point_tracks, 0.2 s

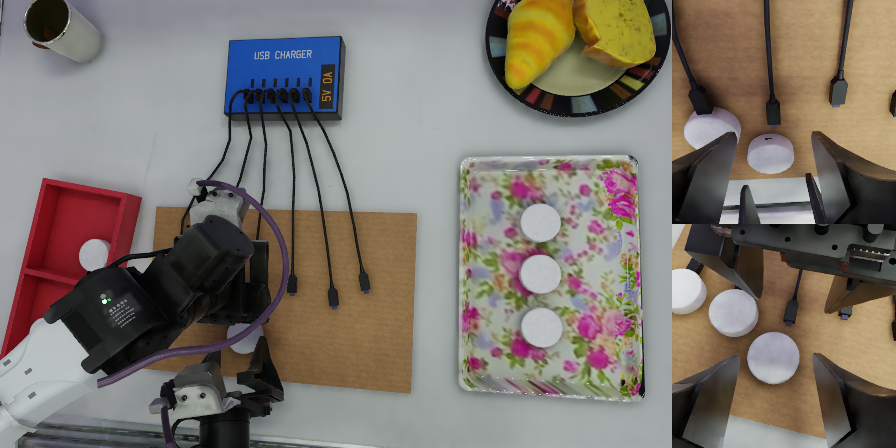R -130 164 672, -10 -86 50, 96 -21 -17, 62. L -125 95 684, 22 -11 97, 98 3 -22, 60. Camera 705, -19 -11 -98
0: (237.4, 447.0, 0.612)
1: (208.3, 353.8, 0.679)
2: (266.6, 343.3, 0.665)
10: (199.6, 321.4, 0.567)
11: (271.1, 296.4, 0.675)
12: (214.8, 292.9, 0.692)

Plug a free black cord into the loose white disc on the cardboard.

0: (236.9, 446.1, 0.612)
1: (207.6, 353.0, 0.679)
2: (266.4, 342.7, 0.666)
10: (199.1, 320.4, 0.565)
11: (271.0, 294.7, 0.673)
12: (214.3, 291.3, 0.690)
